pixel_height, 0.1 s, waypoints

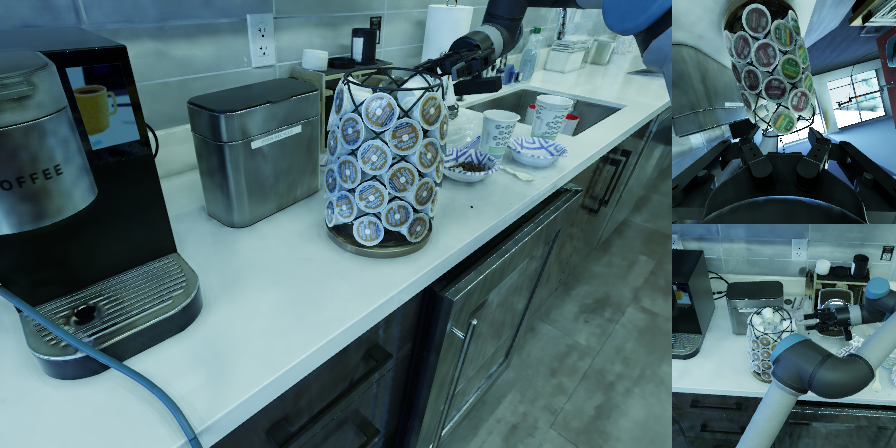R 177 146 712, -65 16 -74, 69 -27 -67, 72. Camera 402, 1 54 84, 100 -2 0

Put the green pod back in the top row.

R437076255501499499499
